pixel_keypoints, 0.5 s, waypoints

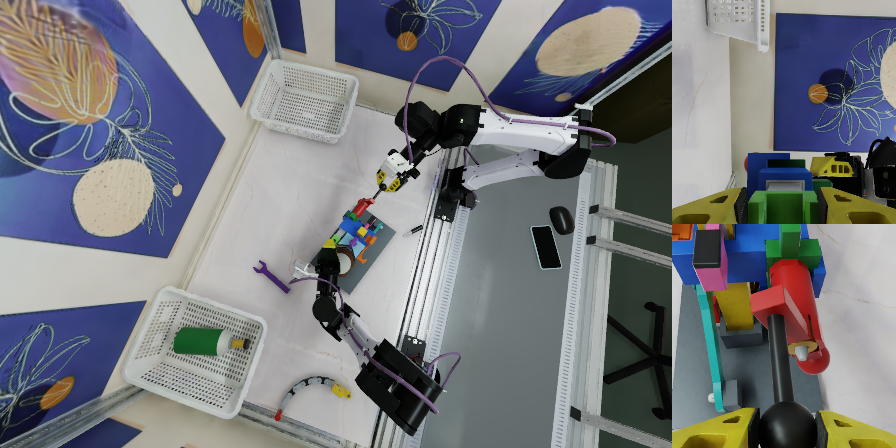R 137 -108 693, -58 66 47, -69 -71 14, 21. L -15 56 700, 7 -97 23, -4 -23 -97, 28. Camera 847, -1 -23 -97

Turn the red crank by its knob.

R578395505551449505545442501 L492592498494526483496532512
